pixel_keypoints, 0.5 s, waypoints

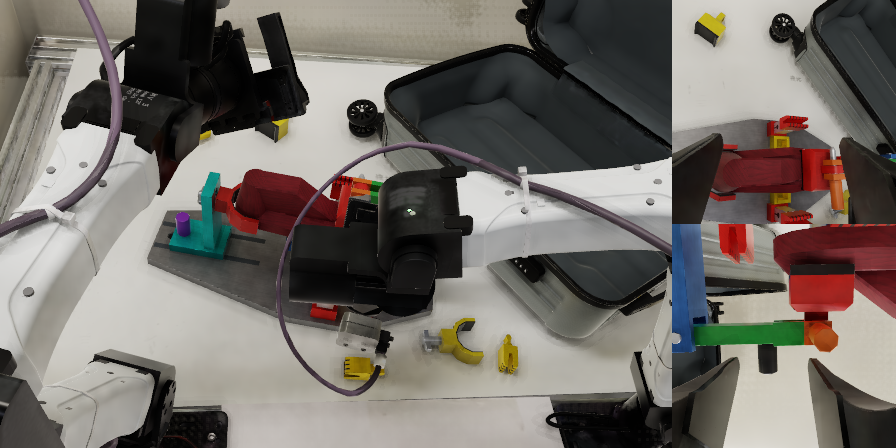R 63 -12 699, 0 -15 99, -98 -20 -3, 52. L -82 -140 677, 29 -39 87, 92 -13 -36, 86. Camera 710, 13 -64 -76

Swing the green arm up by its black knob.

R568491509585477507529461508 L379355500
